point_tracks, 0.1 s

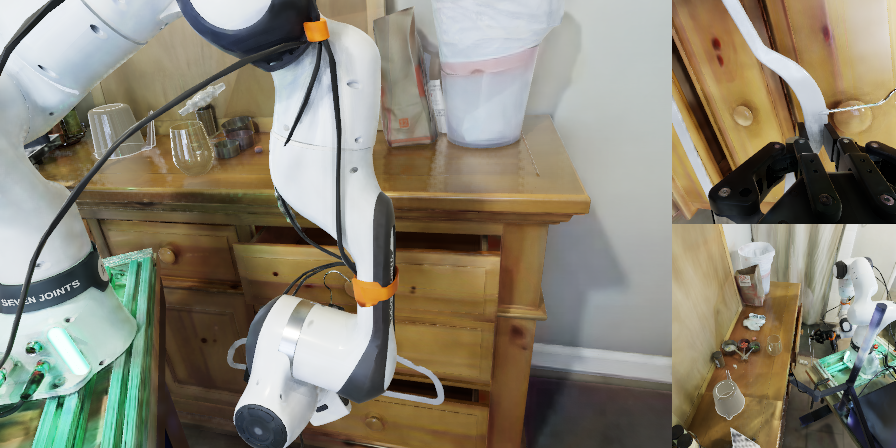R 7 188 856, 28 -15 95, 24 -94 -22, 21. Camera 346, -10 -88 -46
0: (319.8, 351.0, 0.742)
1: (336.9, 334.0, 0.860)
2: (342.3, 314.5, 0.851)

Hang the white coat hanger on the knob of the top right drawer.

0: (329.8, 354.8, 0.755)
1: (348.3, 326.9, 0.869)
2: (350.2, 317.7, 0.863)
